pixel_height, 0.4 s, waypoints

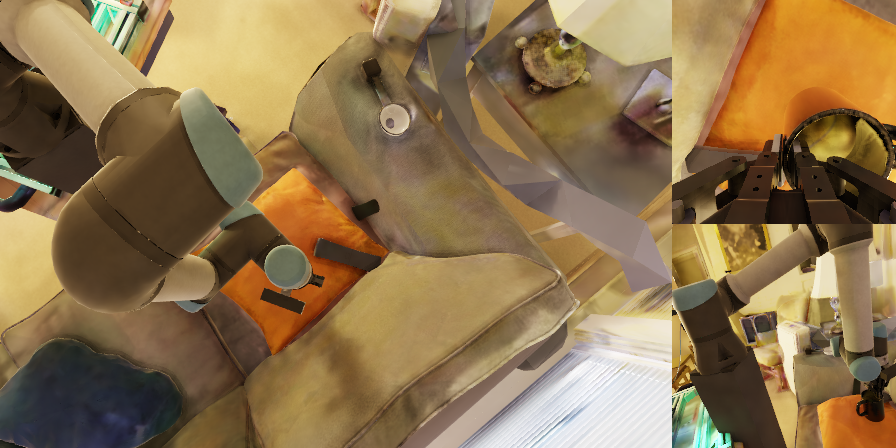R -84 1077 54, 0 100 0, -94 0 34, 6. Camera 1350, 0 99 16, 100 0 0

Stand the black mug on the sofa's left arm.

R352241375500520501494
